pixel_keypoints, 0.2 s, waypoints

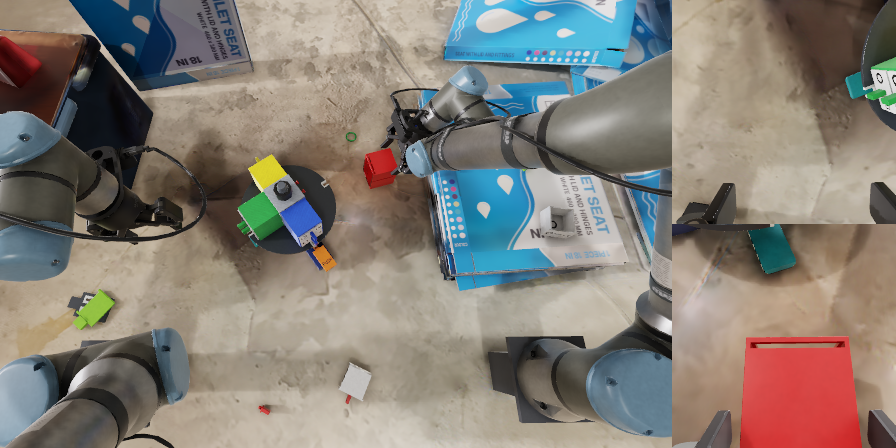R 150 -183 973, -49 41 77, -28 -91 31, 87. L -358 20 681, 8 37 92, 96 -27 2, 87. Camera 945, 1 -33 -94

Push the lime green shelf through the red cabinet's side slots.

R577370504556429506545386503 L284478500352504501298527500
